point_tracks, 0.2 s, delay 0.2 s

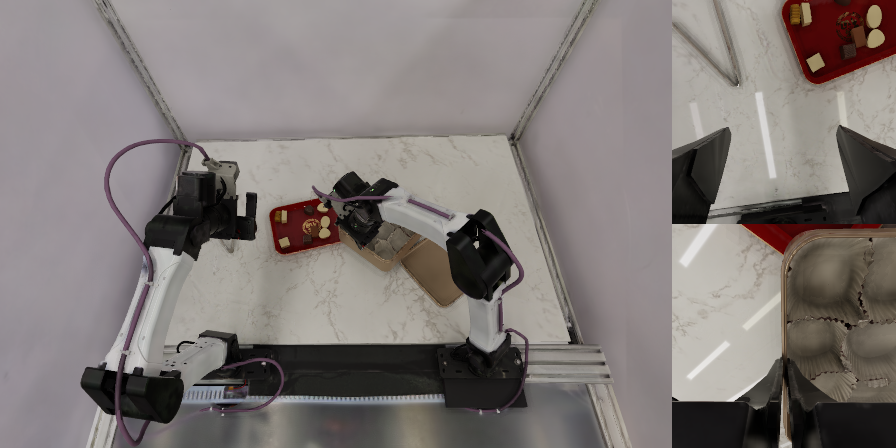R 65 54 995, -21 35 91, 67 -63 39, 4. L -233 0 847, 12 -20 97, 99 9 -10, 87. Camera 974, -3 -51 -86
0: (373.5, 228.9, 0.885)
1: (357.3, 246.8, 0.990)
2: (362.9, 241.1, 0.999)
10: (211.1, 236.0, 0.730)
11: (257.0, 226.3, 0.842)
12: (212.0, 221.9, 0.852)

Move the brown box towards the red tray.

0: (337.7, 265.1, 0.831)
1: (329.5, 271.3, 0.946)
2: (336.8, 268.8, 0.949)
10: (211.0, 236.0, 0.730)
11: (256.9, 226.4, 0.842)
12: (212.0, 221.9, 0.852)
